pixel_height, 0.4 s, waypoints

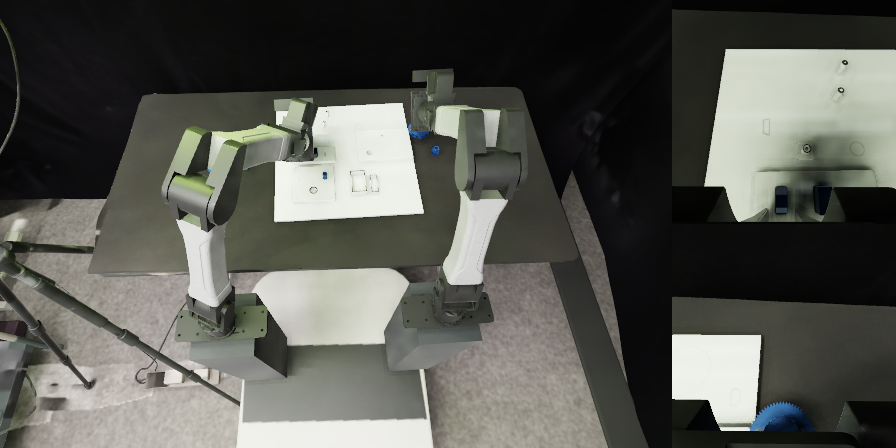R 230 785 718, -2 65 76, 100 -2 5, 30. L -100 801 621, -2 74 67, 100 -2 5, 22. Camera 830, -1 89 46, 100 1 0

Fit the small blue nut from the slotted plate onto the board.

R407119063504500495487 L288144069504501501507
